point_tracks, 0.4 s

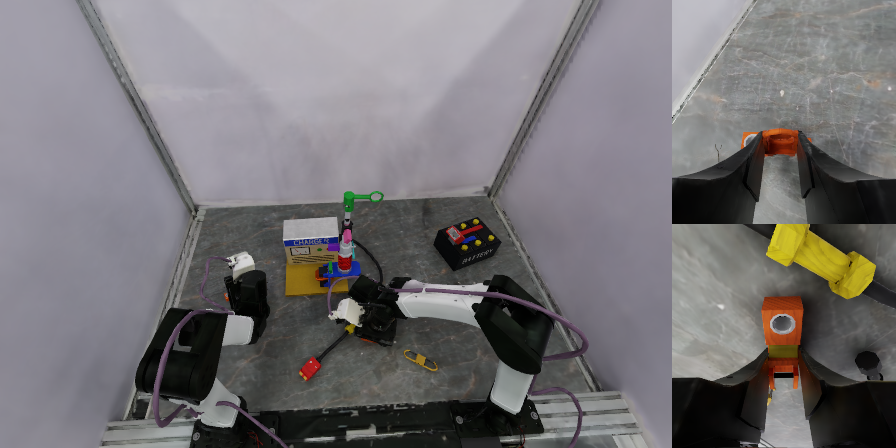R 128 318 881, -15 62 77, 23 -74 63, 28. L -293 190 942, -54 -32 77, 84 -28 47, 33. Camera 893, -2 -66 -76
0: (394.1, 321.3, 0.789)
1: (380.5, 345.8, 0.866)
2: (382.8, 329.2, 0.897)
10: (251.7, 308.8, 0.849)
11: (246.9, 284.2, 0.955)
12: (229.4, 290.9, 0.930)

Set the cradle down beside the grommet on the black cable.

0: (392.5, 322.3, 0.789)
1: (380.3, 341.9, 0.876)
2: (381.3, 334.9, 0.888)
10: (260.6, 308.5, 0.873)
11: (243.2, 283.0, 0.952)
12: (237.5, 287.0, 0.944)
